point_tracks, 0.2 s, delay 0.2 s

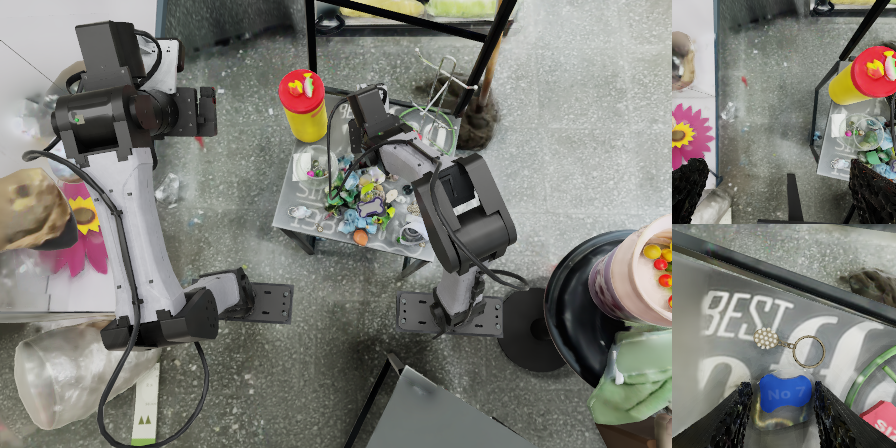R 75 -206 1025, -3 -33 94, 99 -12 -1, 43. L -237 -175 723, 4 -27 96, 100 2 -3, 94. Camera 982, -3 -21 -98
0: (377.1, 137.7, 0.912)
1: (356.2, 130.9, 1.025)
2: (385.3, 127.3, 1.025)
10: (148.4, 113.4, 0.607)
11: (218.2, 110.3, 0.721)
12: (144.4, 109.1, 0.725)

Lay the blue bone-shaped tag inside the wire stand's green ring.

0: (377.4, 138.4, 0.912)
1: (356.8, 131.7, 1.025)
2: (385.3, 128.0, 1.025)
10: (148.4, 113.5, 0.607)
11: (218.2, 110.3, 0.721)
12: (144.4, 109.1, 0.724)
